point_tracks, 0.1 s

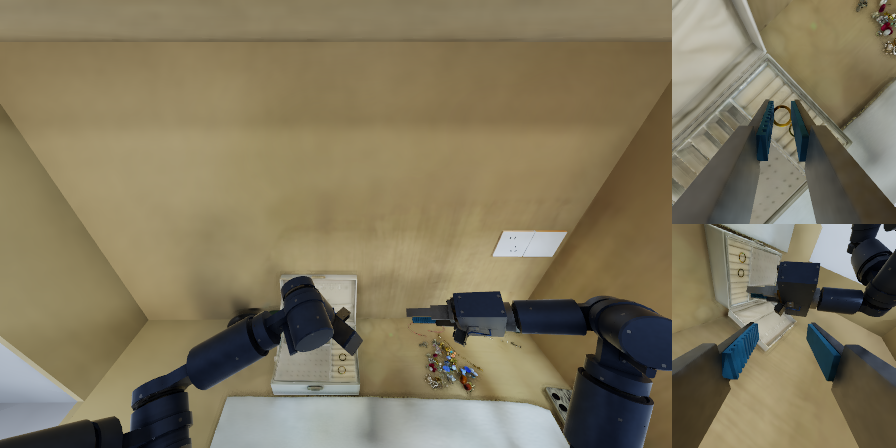R 176 203 505, -87 18 46, -48 -54 -69, 46. L 20 316 645, 30 63 72, 71 36 -61, 16. Base. Camera 716, 0 -85 -52
0: (478.6, 316.3, 0.450)
1: (419.1, 319.8, 0.527)
2: (412.1, 312.0, 0.482)
10: (329.6, 322.5, 0.559)
11: (347.7, 340.4, 0.634)
12: (338.4, 332.0, 0.656)
base: (0.000, 0.000, 0.000)

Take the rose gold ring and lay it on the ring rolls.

0: (478.5, 316.3, 0.450)
1: (419.0, 319.7, 0.527)
2: (412.0, 312.0, 0.482)
10: (330.0, 322.8, 0.561)
11: (347.6, 339.7, 0.638)
12: (339.5, 332.4, 0.657)
